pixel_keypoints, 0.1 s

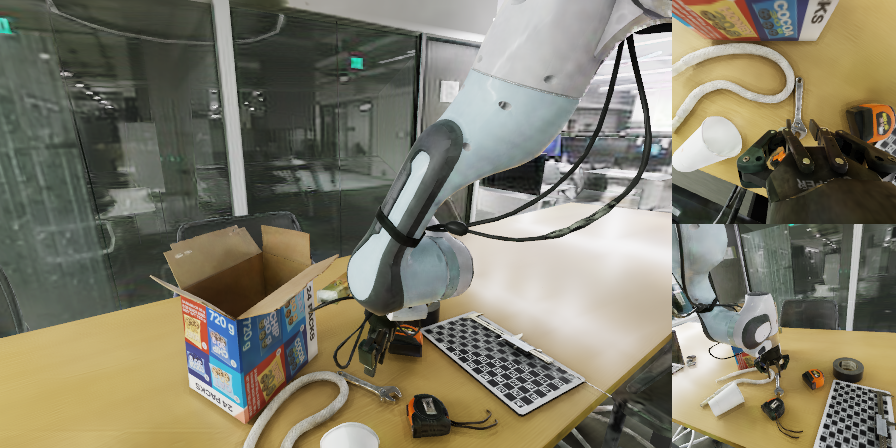R 76 278 650, -11 92 37, 54 -26 80, 38. Camera 526, -2 -96 -29

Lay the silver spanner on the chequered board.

R543661540526745535540715540
